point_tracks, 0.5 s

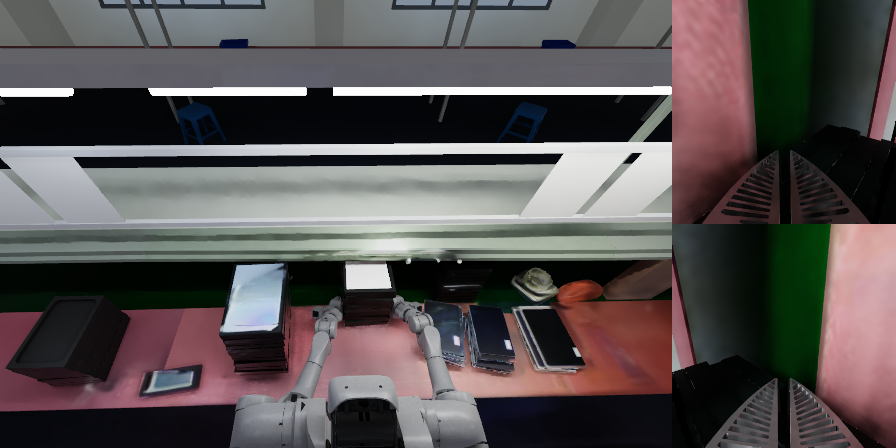R 257 380 1486, -26 -6 96, 2 100 7, 9. L 20 390 1477, 19 -9 98, -2 -100 -9, 8. Camera 1399, 1 -66 -75
0: (396.5, 305.5, 1.370)
1: (385.7, 294.9, 1.485)
2: (385.7, 300.5, 1.487)
10: (335.4, 308.8, 1.360)
11: (339.9, 297.3, 1.476)
12: (339.9, 302.7, 1.479)

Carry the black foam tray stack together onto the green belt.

0: (392.3, 292.1, 1.412)
1: (381.4, 282.5, 1.525)
2: (381.4, 287.8, 1.528)
10: (337.8, 294.2, 1.402)
11: (342.4, 283.9, 1.518)
12: (342.4, 289.1, 1.521)
